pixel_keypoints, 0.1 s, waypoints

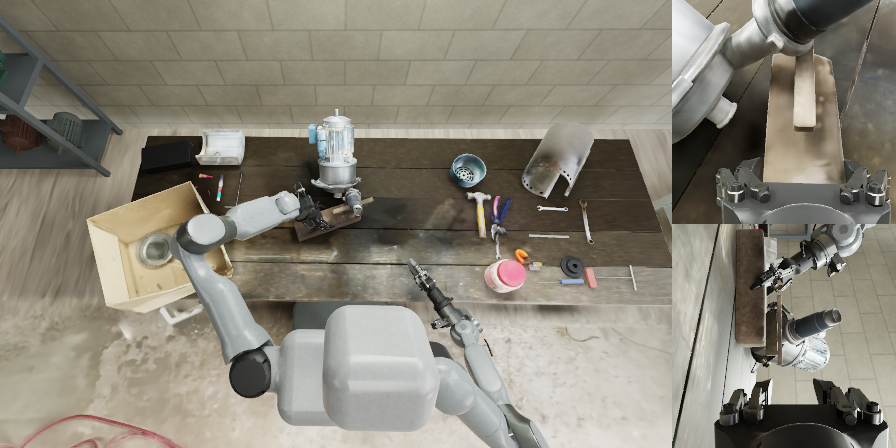R 277 144 1178, -56 -78 28, 0 -34 -94, 46. L -23 -25 1325, 55 10 83, 35 88 -33, 82. Camera 1278, -1 -34 -94

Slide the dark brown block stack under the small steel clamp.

R594598500572561504577554495 L477487499500510498490475501
